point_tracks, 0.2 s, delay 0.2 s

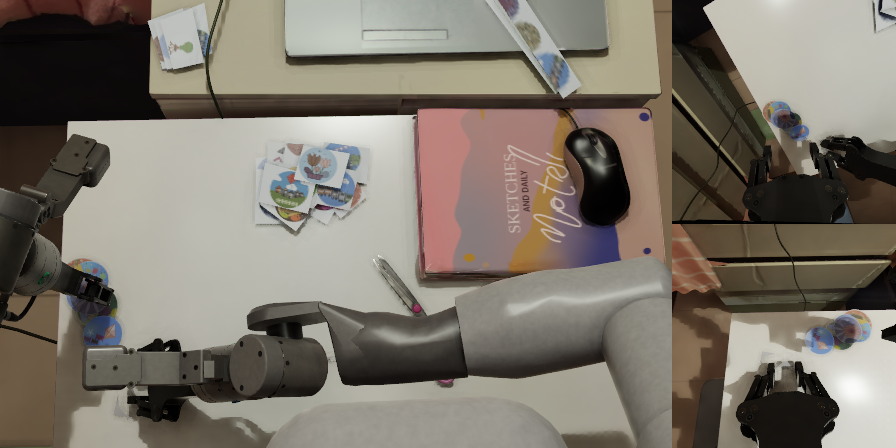R -226 181 1062, -68 18 71, -4 -98 21, 30. L -284 67 1003, 0 21 98, 95 30 -6, 55. Camera 1098, 0 -21 -98
0: (198.0, 376.2, 0.977)
1: (137.5, 405.2, 1.057)
2: (137.7, 361.0, 1.067)
10: (38.1, 267.6, 0.885)
11: (105.3, 296.9, 1.000)
12: (39.9, 275.2, 1.005)

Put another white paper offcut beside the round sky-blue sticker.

0: (198.8, 376.9, 0.975)
1: (138.1, 411.0, 1.054)
2: (138.7, 355.4, 1.067)
10: (37.9, 267.8, 0.885)
11: (105.6, 297.1, 1.000)
12: (39.2, 275.2, 1.005)
